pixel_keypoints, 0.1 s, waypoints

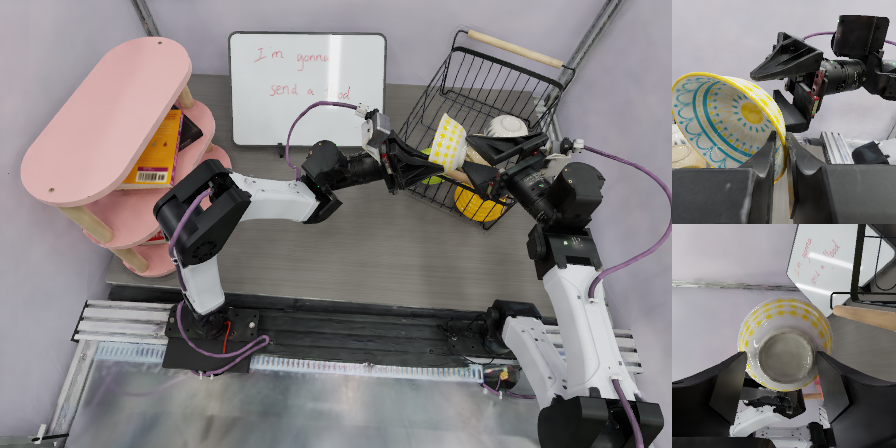R 252 -132 715, -42 -76 49, 14 48 87, 68. L 181 -108 706, 93 -19 -30, -2 82 -57, 5. Camera 887, 0 -46 -89

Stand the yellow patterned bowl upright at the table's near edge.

R691463507653368506644416511 L530433499594426504593413497
